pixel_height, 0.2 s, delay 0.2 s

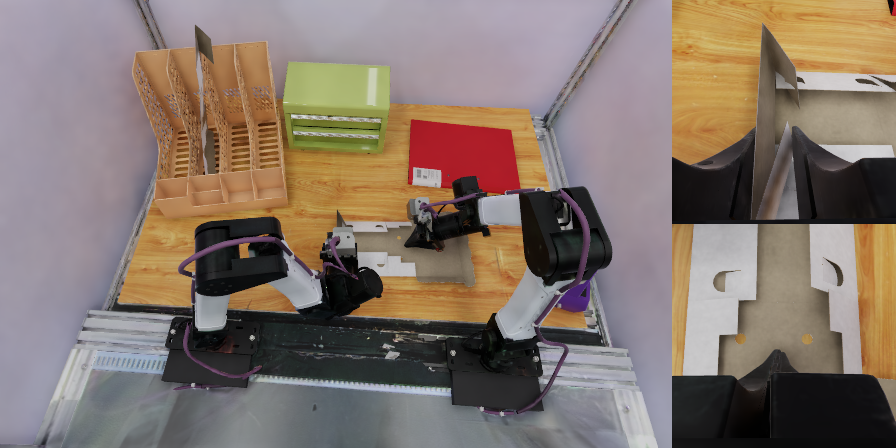R 184 874 449, -84 54 2, 1 -3 100, 0. L 17 854 428, 3 22 97, 100 -8 -2, 25. Camera 895, 0 87 50, 100 0 0

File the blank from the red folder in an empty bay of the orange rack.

R410242033496501496500 L341246045505497509478
